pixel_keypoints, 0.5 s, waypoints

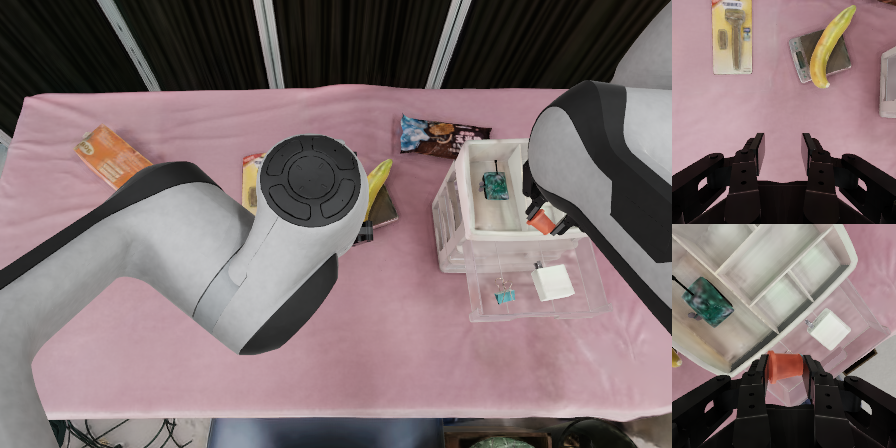R 297 -10 610, -1 47 88, 76 58 -31, 29. L -21 24 620, -1 17 99, 100 -4 2, 34. Camera 849, 0 -37 -93

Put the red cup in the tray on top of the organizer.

R773352544727422535742421556 L483505500505524500465526500
